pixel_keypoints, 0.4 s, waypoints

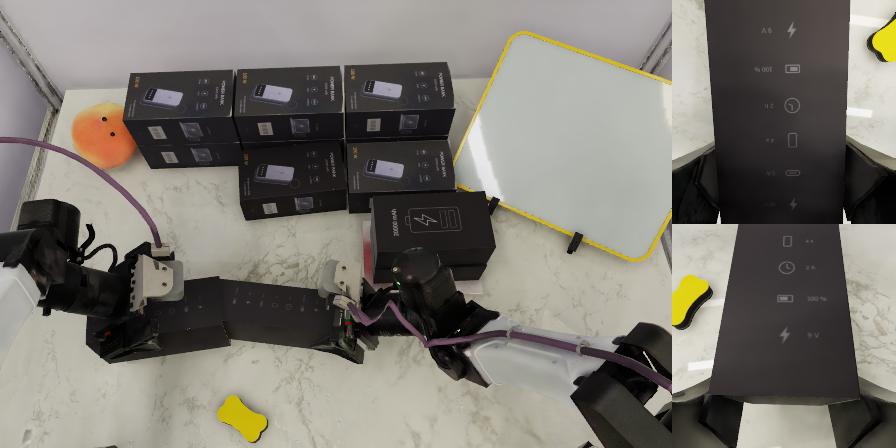R -22 144 791, -93 7 37, 11 -88 46, 58. L -255 131 769, 61 29 74, 17 86 -48, 74. Camera 850, -2 -47 -89

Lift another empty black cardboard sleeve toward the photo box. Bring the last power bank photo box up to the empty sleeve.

R566650501483685505488620499 L237616497319685500318596497
